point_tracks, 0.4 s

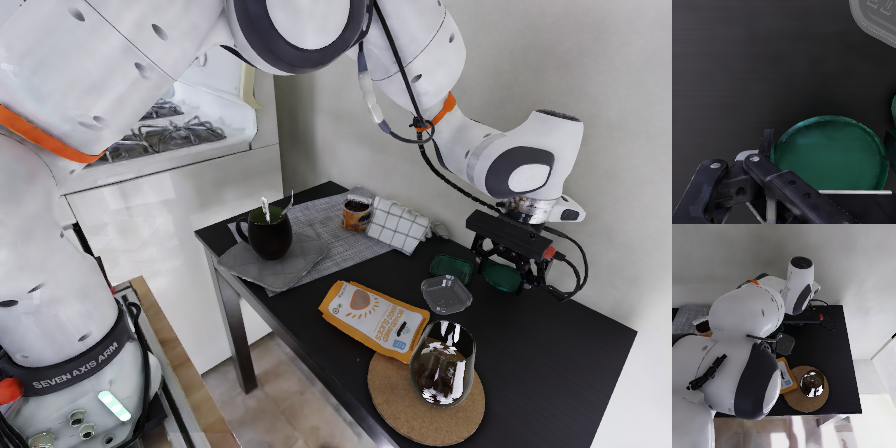R 344 123 696, -2 85 53, -63 -42 66, 81. Camera 511, 1 -84 -54
0: (516.5, 234.9, 0.633)
1: (523.1, 295.6, 0.663)
2: (477.5, 270.2, 0.729)

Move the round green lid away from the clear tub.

0: (523.3, 246.6, 0.640)
1: (525.2, 303.3, 0.678)
2: (486.9, 281.3, 0.732)
